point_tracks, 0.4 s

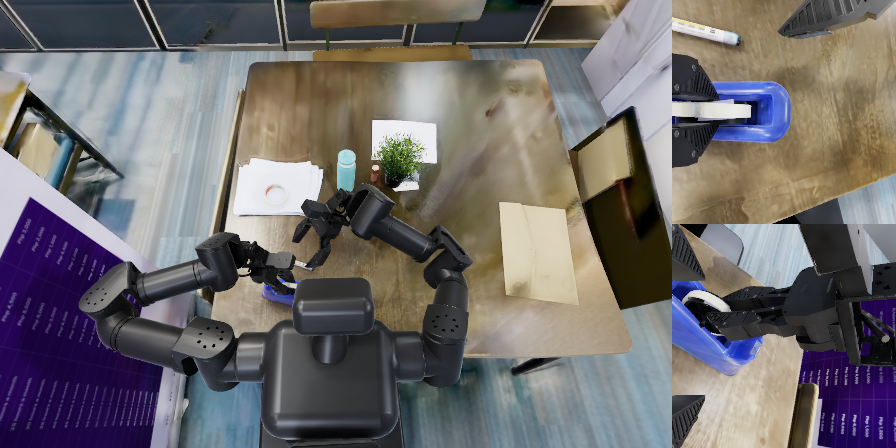R -114 103 1149, -58 70 41, -42 -69 58, 101. L -150 200 1177, 38 47 80, -20 88 -43, 21. Camera 1255, 1 -46 -89
0: (321.3, 230.3, 1.099)
1: (307.0, 271.5, 1.114)
2: (292.9, 242.9, 1.184)
10: (270.0, 272.6, 1.081)
11: (287.8, 292.3, 1.168)
12: (291.0, 280.1, 1.185)

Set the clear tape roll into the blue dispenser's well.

0: (321.3, 230.3, 1.099)
1: (306.9, 271.5, 1.114)
2: (292.9, 243.0, 1.184)
10: (270.5, 274.2, 1.089)
11: (288.5, 291.8, 1.178)
12: (290.8, 283.5, 1.190)
